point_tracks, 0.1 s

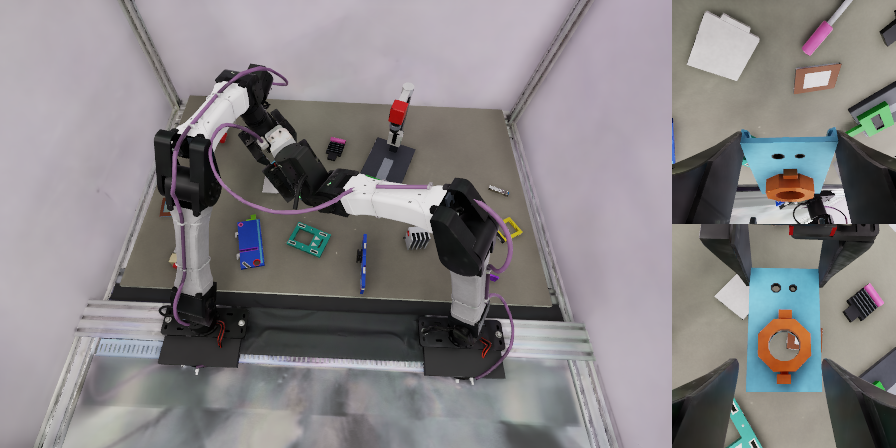R -100 -124 871, -38 -45 81, 80 -61 4, 67. L -148 -186 958, 20 35 92, 80 -60 5, 73. Camera 869, 2 -49 -87
0: (311.4, 192.1, 0.774)
1: (281.7, 184.7, 0.870)
2: (309.8, 163.7, 0.873)
10: (265.2, 130.2, 0.848)
11: (295.8, 146.2, 0.960)
12: (268.1, 166.2, 0.955)

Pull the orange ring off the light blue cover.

0: (311.6, 191.4, 0.795)
1: (281.8, 183.6, 0.888)
2: (308.8, 163.2, 0.892)
10: (265.2, 130.2, 0.848)
11: (293.7, 147.8, 0.960)
12: (270.2, 164.8, 0.955)
